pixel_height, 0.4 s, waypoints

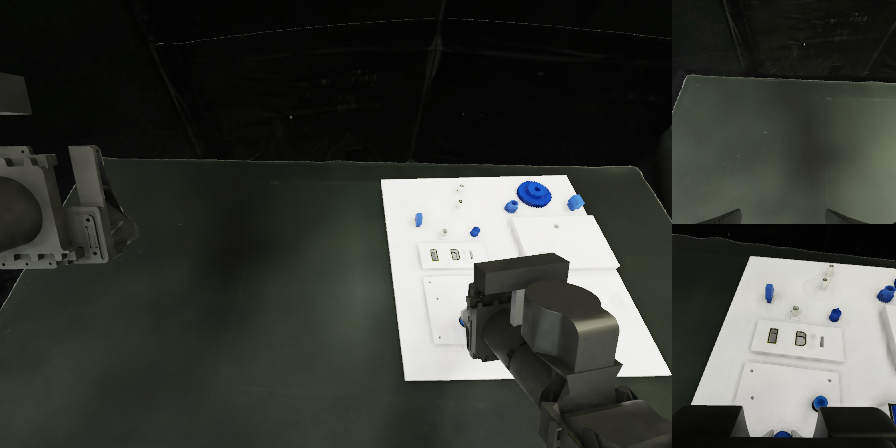R 194 501 166, -10 61 79, 99 -1 13, 13. L -264 305 194, 0 67 75, 100 -1 1, 73. Camera 539, -1 83 56, 100 2 0

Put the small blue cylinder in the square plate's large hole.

R470318037500500501514 L096234234
